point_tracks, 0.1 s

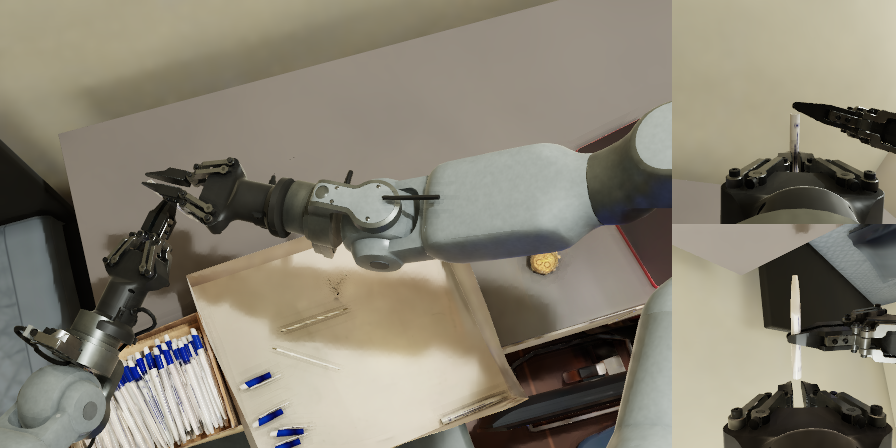R -229 -54 1036, -93 -20 32, -30 89 -34, 12. L -213 -31 1081, 37 -88 28, 81 16 -56, 9. Camera 1248, 0 -26 -96
0: (237.1, 198.6, 0.998)
1: (155.9, 169.0, 1.042)
2: (145.9, 191.9, 1.031)
10: (129.9, 284.2, 1.047)
11: (179.0, 202.1, 1.073)
12: (163.2, 198.7, 1.089)

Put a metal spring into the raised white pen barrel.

0: (245.7, 198.4, 0.987)
1: (163.2, 168.5, 1.030)
2: (153.2, 191.7, 1.020)
10: (130.0, 284.2, 1.047)
11: (176.6, 201.5, 1.075)
12: (165.7, 199.2, 1.087)
